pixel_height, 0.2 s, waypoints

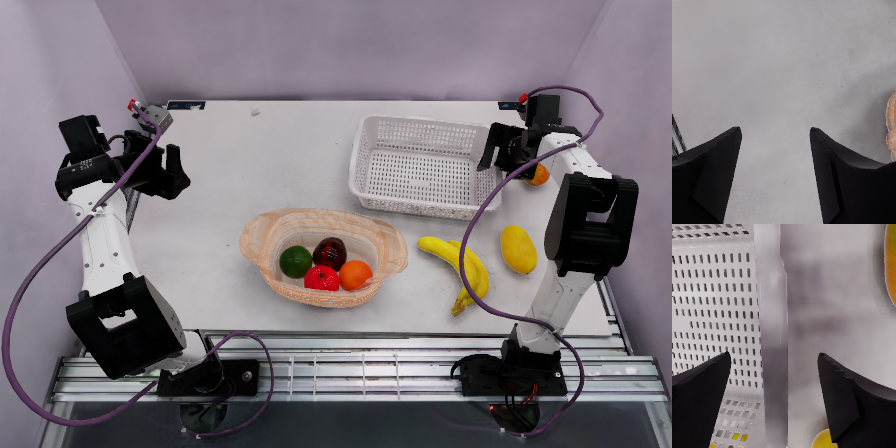R 364 840 666, -10 82 57, 96 23 -16, 70. L -338 694 545, 34 59 73, 91 0 -42, 59. Camera 933, -2 85 52, 100 2 0

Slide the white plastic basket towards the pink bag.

R495171088498501500499 L173175240
